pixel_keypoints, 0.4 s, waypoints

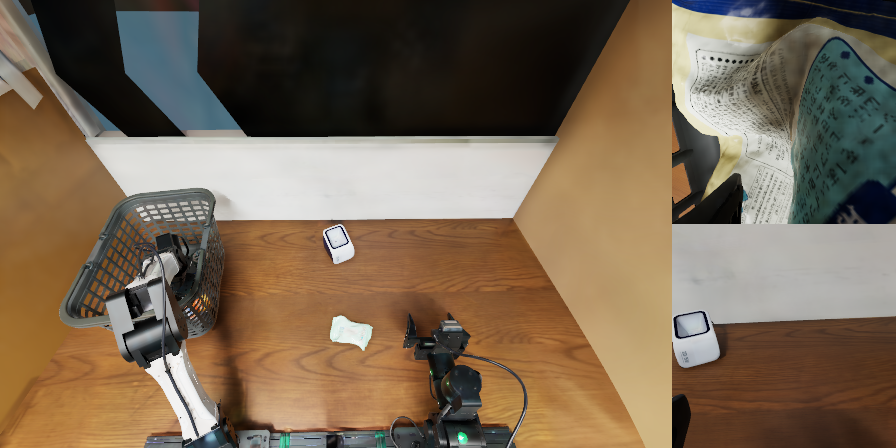R 238 242 698, -1 -70 71, 100 0 2, 98. L -528 218 880, -47 54 70, 88 28 38, 37. Camera 871, 1 -67 -74

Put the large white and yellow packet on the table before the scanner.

R606716500569641500616641500 L338574486345599487330595493
